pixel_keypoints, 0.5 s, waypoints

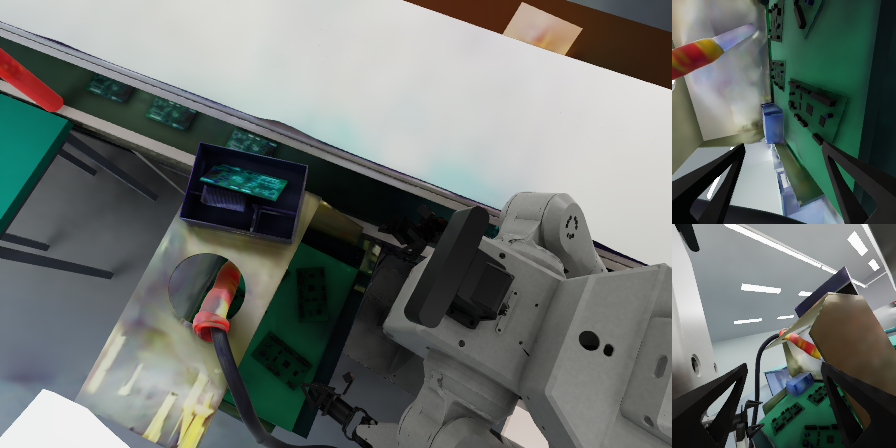R 153 44 1006, -79 11 -60, -52 -64 57, 89. L -82 493 1094, -81 -45 39, 20 42 89, 89. Camera 1275, 0 -27 -96

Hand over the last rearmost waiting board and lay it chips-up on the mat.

R582515501567545498542504503 L506786467479747473468746462
